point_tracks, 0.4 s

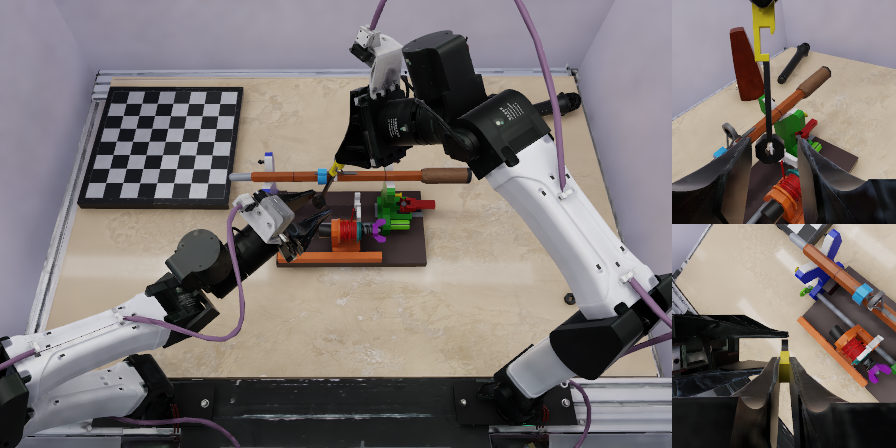R 12 -101 747, -73 -8 68, 65 -40 65, 7. L -32 -31 812, 74 -64 18, 67 71 -23, 33. Camera 957, -1 -48 -88
0: (417.0, 149.9, 0.665)
1: (338.5, 154.3, 0.738)
2: (351.0, 148.2, 0.755)
10: (253.3, 255.6, 0.790)
11: (326.3, 215.8, 0.806)
12: (303.0, 191.3, 0.819)

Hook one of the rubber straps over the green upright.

0: (417.7, 150.4, 0.665)
1: (340.8, 153.9, 0.739)
2: (349.9, 149.4, 0.752)
10: (240.0, 261.2, 0.776)
11: (314.7, 220.7, 0.792)
12: (290.8, 195.4, 0.805)
